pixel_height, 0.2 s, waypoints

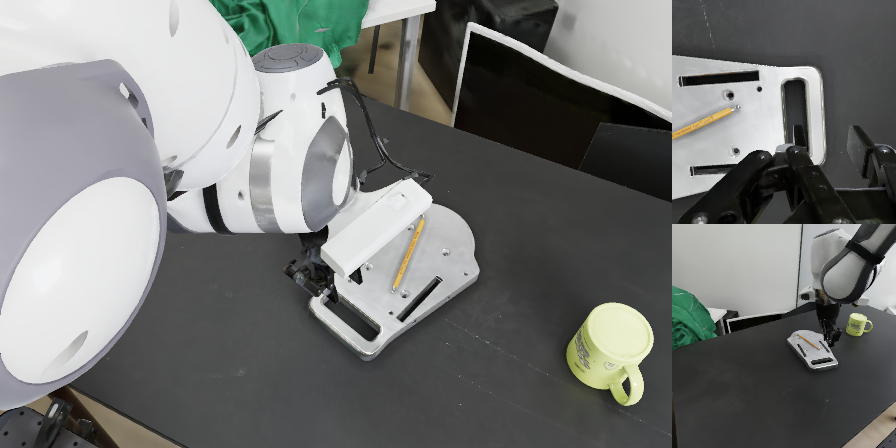R 9 743 427, 16 98 -14, -73 2 -69, 37. Camera 876, 0 82 58, 100 0 0

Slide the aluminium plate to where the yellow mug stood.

R335293146500499503501
